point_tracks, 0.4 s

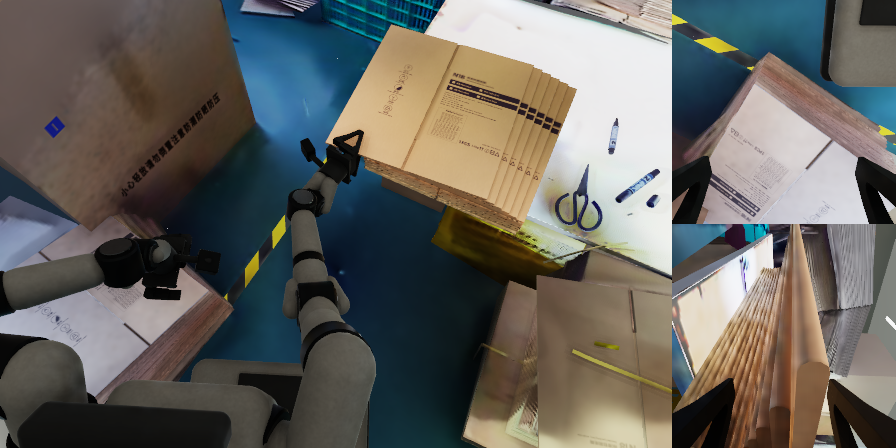R 55 -201 1105, 57 -73 38, -1 -47 -88, 58. L -332 111 955, 3 45 89, -5 89 -44, 89. Camera 1415, -3 -44 -90
0: (330.4, 175.6, 1.059)
1: (358.0, 151.7, 1.139)
2: (359.2, 131.7, 1.070)
10: (157.8, 254.7, 0.847)
11: (174.1, 301.6, 0.930)
12: (184.6, 252.7, 0.979)

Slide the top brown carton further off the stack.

0: (330.4, 176.5, 1.061)
1: (358.4, 145.4, 1.116)
2: (358.7, 140.4, 1.098)
10: (157.8, 254.7, 0.847)
11: (174.1, 301.6, 0.930)
12: (184.6, 252.8, 0.979)
